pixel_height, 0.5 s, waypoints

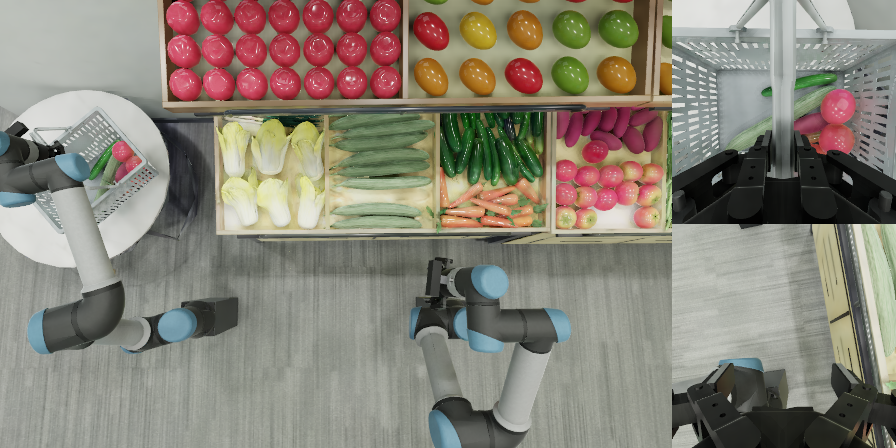R 272 1162 -14, -26 96 -3, 15 8 99, 85. L -888 1200 372, -12 98 15, 74 -2 68, 17. Camera 1651, 0 99 14, 100 0 0

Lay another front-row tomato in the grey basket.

R429284489500500500501 L040179347497480500483
